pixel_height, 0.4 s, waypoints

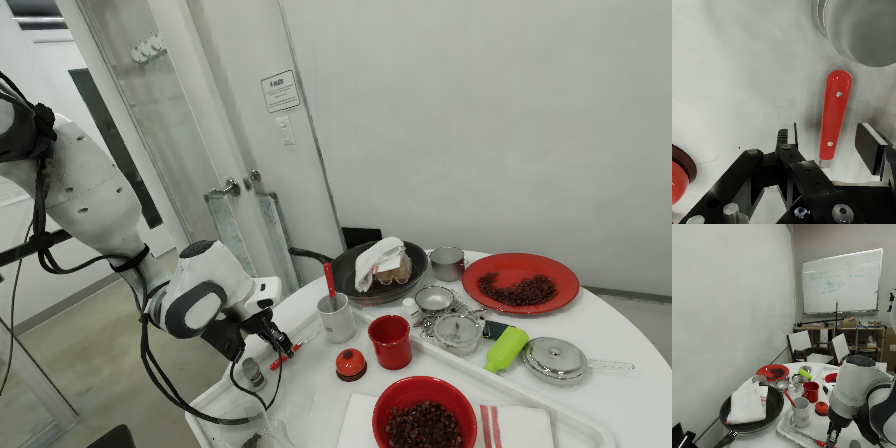R -263 540 608, 17 97 17, -73 0 69, 46. Camera 578, -9 38 92, 97 24 0

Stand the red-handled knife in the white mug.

R284350032501501500500
